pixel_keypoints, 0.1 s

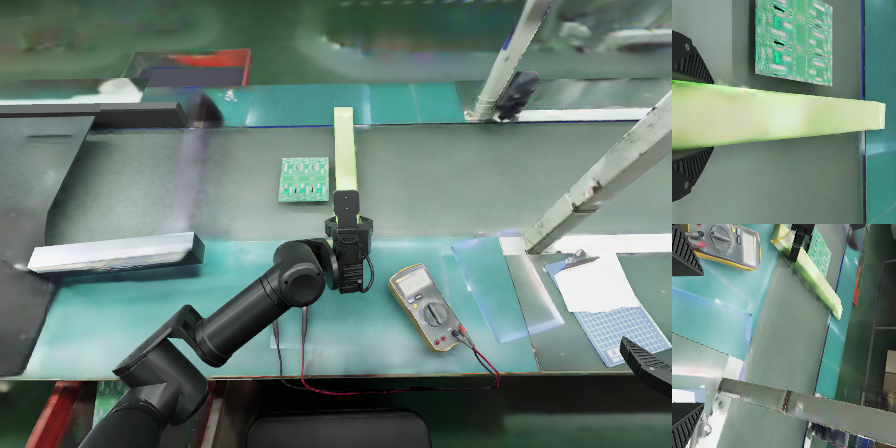R 448 142 475, -32 -36 88, 91 -37 18, 108. L 30 -5 801, -2 -26 97, 100 -2 2, 56. Camera 717, 0 -50 -87

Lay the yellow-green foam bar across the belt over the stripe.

L519518504527496503503497503
